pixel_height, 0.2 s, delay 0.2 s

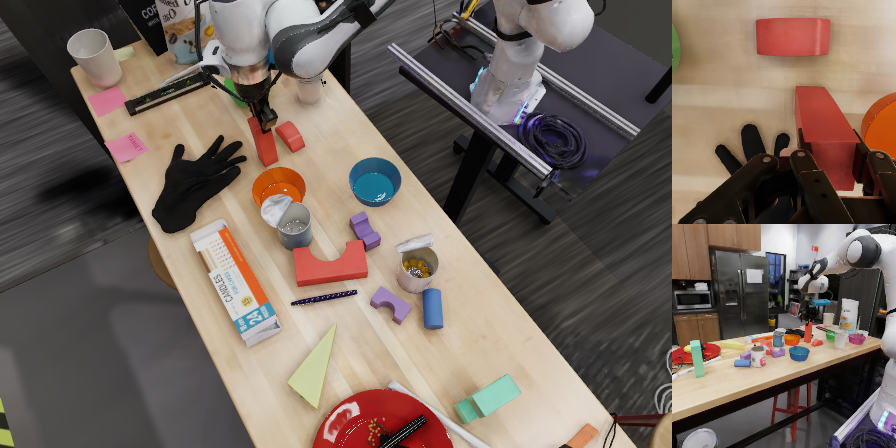R -163 843 674, 0 100 0, 55 0 -83, 29. Camera 976, 0 89 45, 100 0 0

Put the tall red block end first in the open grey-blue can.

R261125131499501500471
